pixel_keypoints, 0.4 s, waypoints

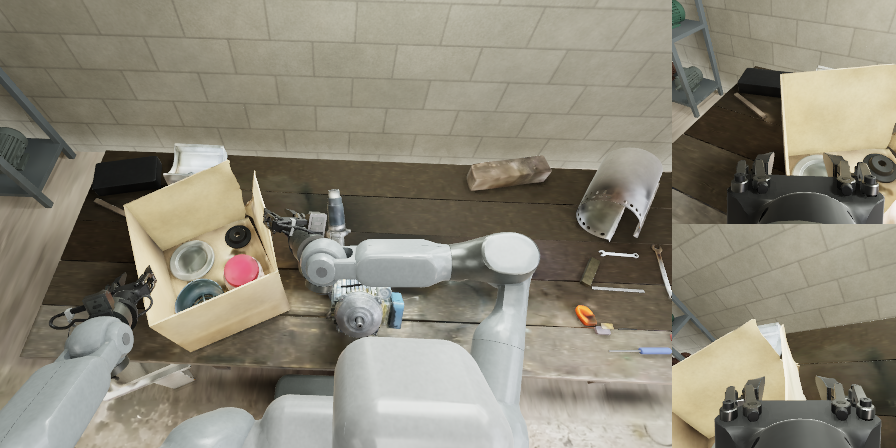R -160 -35 1045, -46 -37 80, 87 1 50, 59. L -485 117 959, -25 -37 89, 94 -29 14, 58. Camera 1187, 1 -50 -87

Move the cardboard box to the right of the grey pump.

R446510506418485509443486505 L290614499315568498285582499
